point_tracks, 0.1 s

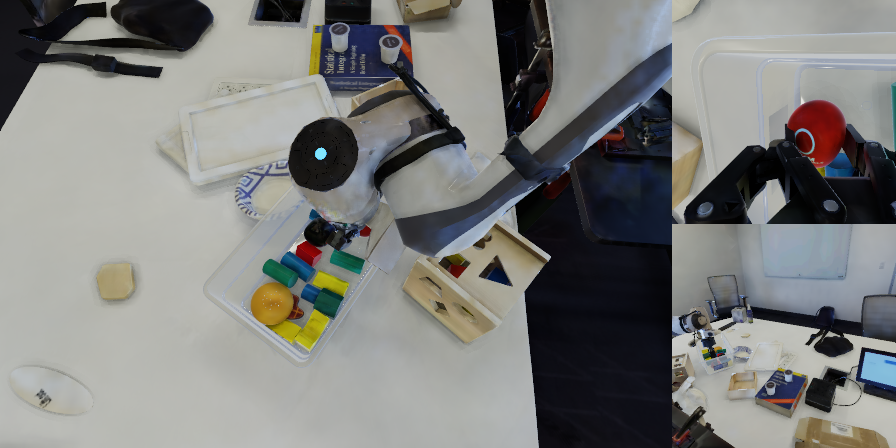R 48 -6 677, 19 17 97, -55 83 -4, 46. Camera 647, -1 -45 -89
0: (352.8, 206.8, 0.561)
1: (372.2, 205.8, 0.678)
2: (352.2, 235.9, 0.675)

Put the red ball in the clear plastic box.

0: (351.2, 211.3, 0.562)
1: (373.1, 207.7, 0.680)
2: (348.7, 246.0, 0.674)
